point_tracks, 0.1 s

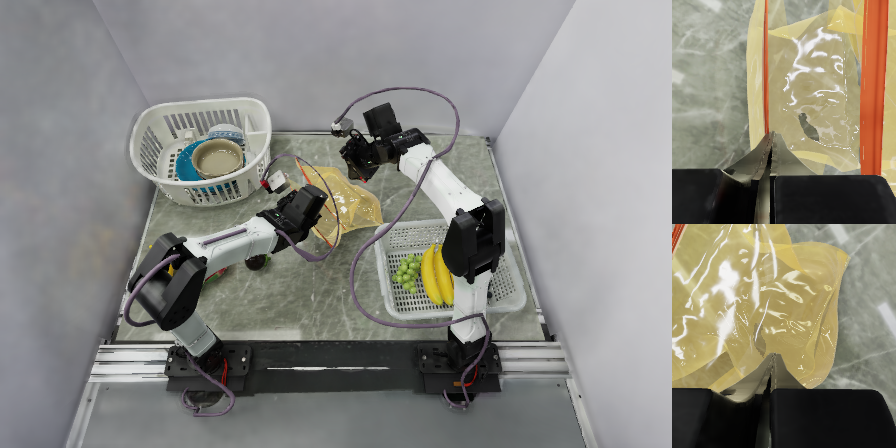R 40 -132 974, -59 6 81, 53 -72 44, 0. L -79 -29 989, -6 -36 93, 80 -58 -17, 2. Camera 962, 1 -51 -86
0: (381.8, 165.9, 0.877)
1: (348.9, 176.9, 0.970)
2: (352.8, 171.9, 0.979)
10: (306.5, 230.0, 0.878)
11: (310.2, 210.9, 0.987)
12: (303.8, 215.7, 0.991)

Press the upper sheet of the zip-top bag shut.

0: (381.2, 165.7, 0.882)
1: (348.5, 177.0, 0.974)
2: (352.2, 172.0, 0.983)
10: (306.6, 229.9, 0.878)
11: (309.9, 211.0, 0.987)
12: (304.1, 215.4, 0.991)
